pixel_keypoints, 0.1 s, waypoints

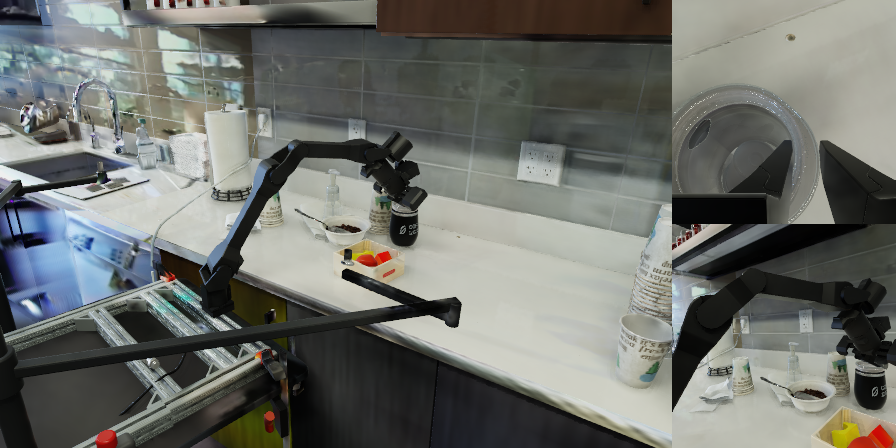R 217 -51 1396, 59 56 59, 48 34 -81, 12. Camera 616, 0 -93 -38

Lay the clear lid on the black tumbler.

R553438501572474499577477504
